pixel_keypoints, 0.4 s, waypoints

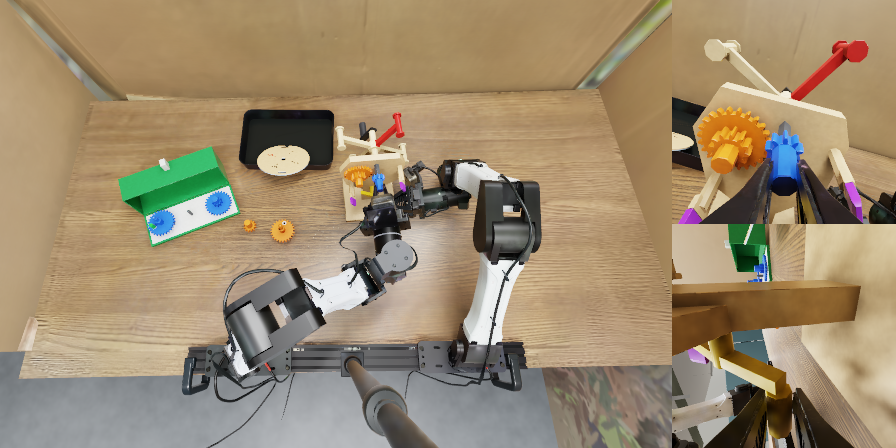R 133 -46 893, -97 16 20, 24 30 92, 15. L 96 -72 748, -10 -94 32, 96 -17 -22, 15. Camera 893, -1 -33 -94

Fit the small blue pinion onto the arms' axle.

R598462499551471508552475492 L552526503549446505539449500
